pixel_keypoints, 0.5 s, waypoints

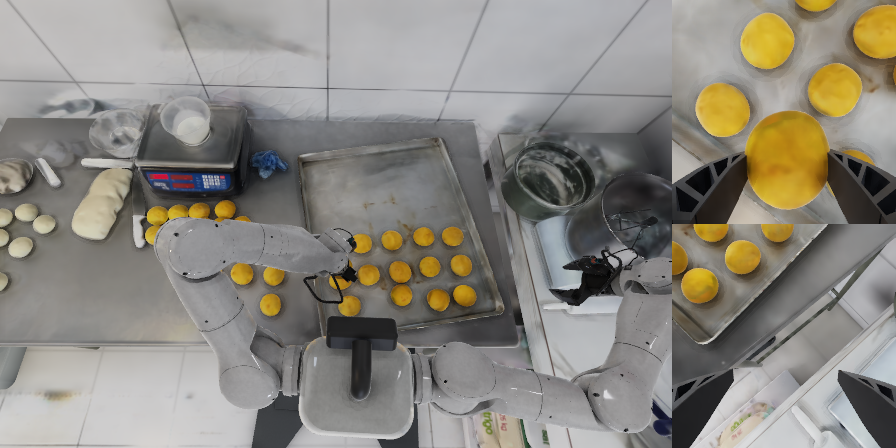R 659 166 1009, -34 11 93, 65 -69 32, 89. L 14 136 1064, 13 26 96, 73 62 -27, 62. Camera 1135, 1 -41 -91

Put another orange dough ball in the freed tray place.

R768588500715607499733562501 L538605482548623485531597483
